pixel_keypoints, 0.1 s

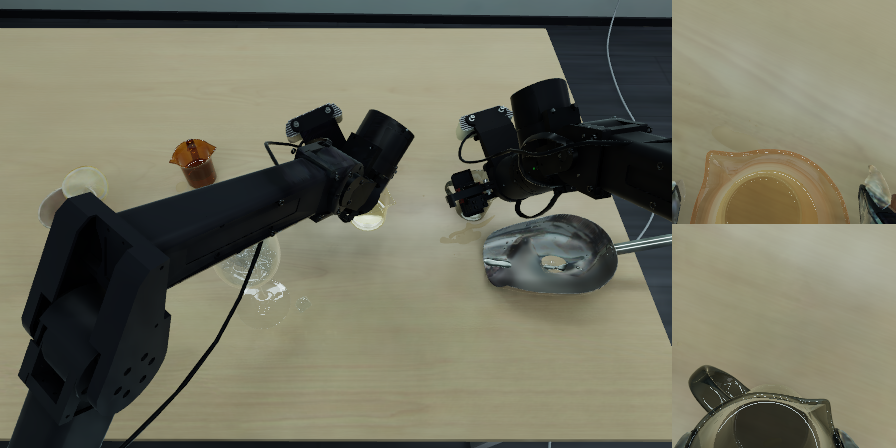R 215 -51 680, -18 8 98, 93 -30 19, 57. L -5 -77 692, -15 -22 96, 91 -40 5, 82. Camera 600, 0 -53 -85

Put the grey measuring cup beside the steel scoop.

R688427500622459501660440499 L511441500528407499470444501
